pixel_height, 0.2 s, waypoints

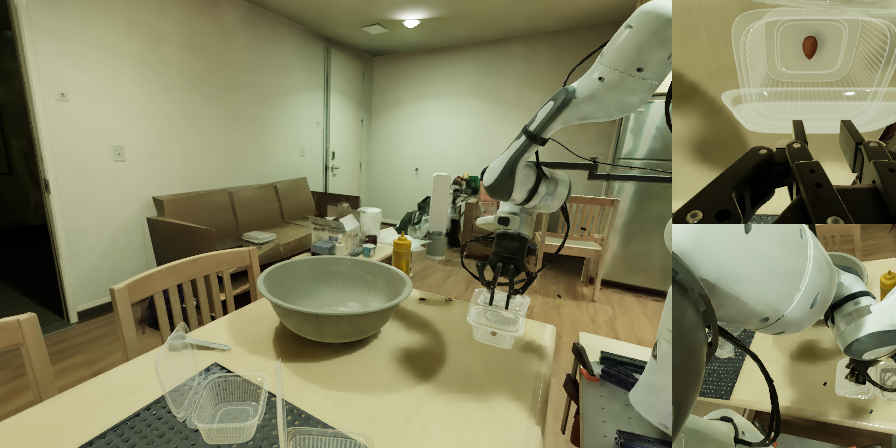R 398 364 750, -25 89 -37, 85 2 -53, 30. Camera 463, 0 23 97, 100 -2 0

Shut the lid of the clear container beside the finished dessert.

R497312072499500499500
